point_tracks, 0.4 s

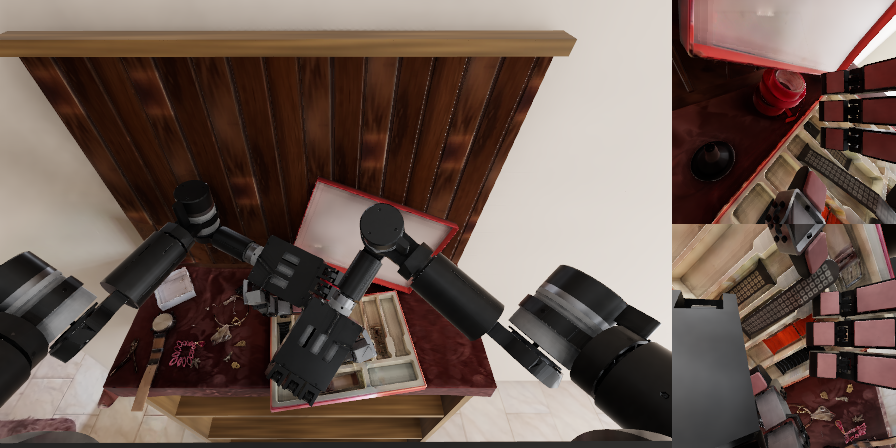R -33 295 690, 30 90 31, -94 23 23, 27, tips -23 92 161, -33 122 151, -40 139 124, -38 158 99. L -55 193 753, 16 99 6, -96 17 -22, 47, tips -21 -99 157, -29 -146 161, -35 -167 137, -34 -184 108. Base. Camera 741, 0 -69 -73
0: (302.3, 315.6, 0.653)
1: (331.1, 359.3, 0.685)
2: (310.6, 362.3, 0.696)
3: (-0.023, 0.092, 0.161)
4: (-0.033, 0.122, 0.151)
5: (-0.040, 0.139, 0.124)
6: (-0.038, 0.158, 0.099)
10: (304.5, 256.1, 0.746)
11: (298.9, 309.2, 0.746)
12: (326.5, 302.9, 0.760)
13: (-0.021, -0.099, 0.157)
14: (-0.029, -0.146, 0.161)
15: (-0.035, -0.167, 0.137)
16: (-0.034, -0.184, 0.108)
base: (0.000, 0.000, 0.000)

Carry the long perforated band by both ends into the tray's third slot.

0: (301.8, 315.5, 0.652)
1: (330.5, 359.6, 0.683)
2: (310.1, 362.5, 0.694)
3: (-0.024, 0.092, 0.161)
10: (301.6, 254.2, 0.746)
11: (296.1, 307.3, 0.746)
12: (323.6, 301.0, 0.761)
13: (-0.020, -0.099, 0.157)
15: (-0.035, -0.167, 0.136)
16: (-0.034, -0.183, 0.108)
